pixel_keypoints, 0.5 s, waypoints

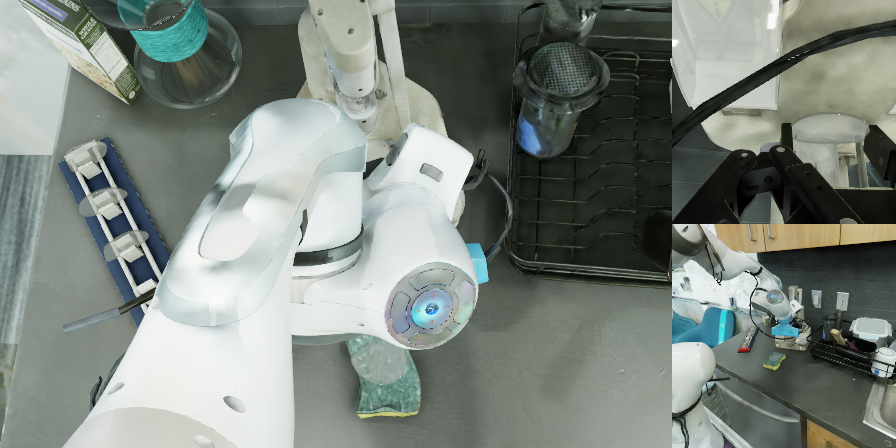R 34 -74 862, -10 -38 92, -96 27 1, 57. Camera 888, -10 -31 -95

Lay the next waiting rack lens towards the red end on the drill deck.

R546459500574384500487421501
